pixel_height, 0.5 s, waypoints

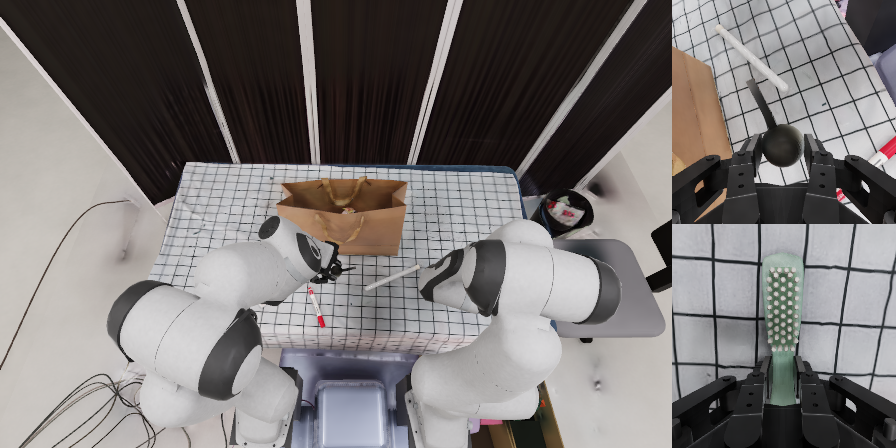R 366 1159 396, 1 100 0, 1 0 -100, 19. L -18 1038 436, 47 88 2, -36 22 -91, 37. Camera 1182, -1 86 50, 100 1 0

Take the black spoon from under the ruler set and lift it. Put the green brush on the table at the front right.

R449295023500500500533 L334270143500500500464
